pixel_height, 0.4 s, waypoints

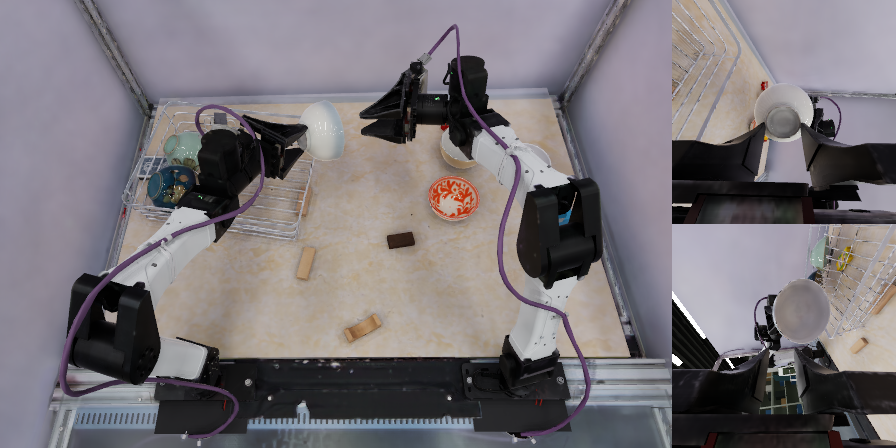R 40 661 588, -98 10 18, 10 99 -5, 38. L -98 694 571, 47 23 85, 21 -97 15, 54. Camera 957, -3 88 48, 100 3 0

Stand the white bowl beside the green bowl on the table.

R371109324504494507501 L304142276508508488460
